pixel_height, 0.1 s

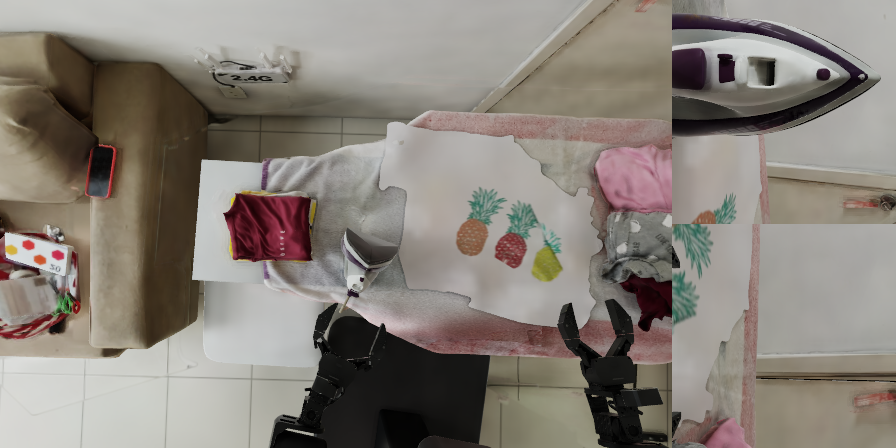R 555 940 -130, -9 29 95, 100 2 8, 88. L 63 970 -149, 41 21 89, 91 -5 -41, 107. Camera 1089, 0 100 4, 100 0 0

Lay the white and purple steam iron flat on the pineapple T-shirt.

R597316151490480495457 L350303106512521496479
